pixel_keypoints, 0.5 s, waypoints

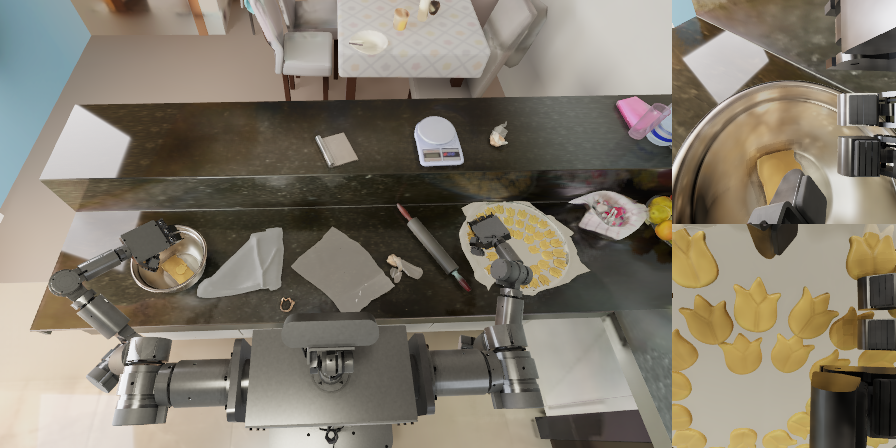R 568 76 1377, 24 60 76, -31 79 -52, 58, tips -60 -58 142, -73 -123 140, -50 -143 139, -6 -90 63. L -579 81 1174, -38 40 84, 35 -78 53, 22, tips -57 92 119, -57 117 115, -35 143 124, -11 105 32. Camera 1257, 2 -51 -86

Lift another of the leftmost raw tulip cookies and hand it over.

R649502502647516504644544500t500500500i499499501m500500500r500500501 L325517500331527502321546498t500500500i500500500m500499500r500500500
